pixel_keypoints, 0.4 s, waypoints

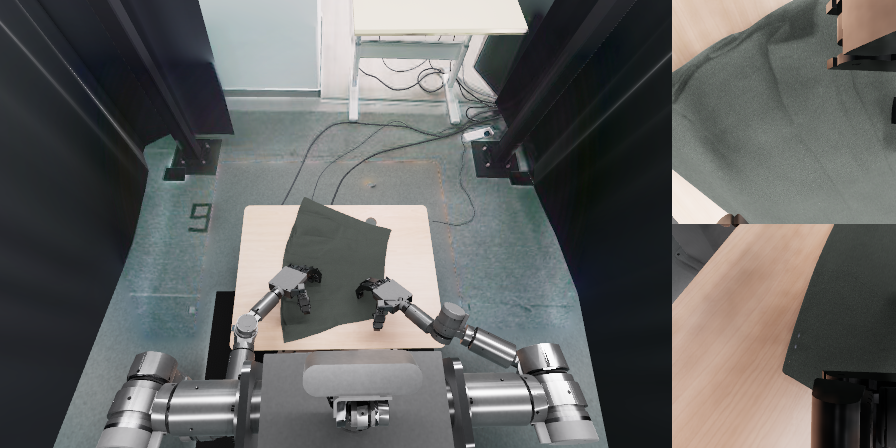R 142 319 1257, -26 79 55, 8 59 -80, 124, tips -61 -28 152, -102 -168 146, -88 -203 138, -6 -90 64. L -111 268 1276, 29 82 50, 6 -53 84, 118, tips -62 50 146, -92 188 127, -61 198 127, -11 105 33. Camera 1332, 2 -42 -91

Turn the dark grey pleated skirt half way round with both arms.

R544603495529615494538662493t500500500i500500500m502502501r500500500 L458562508472577511468619505t500500500i500500500m501499500r500500499
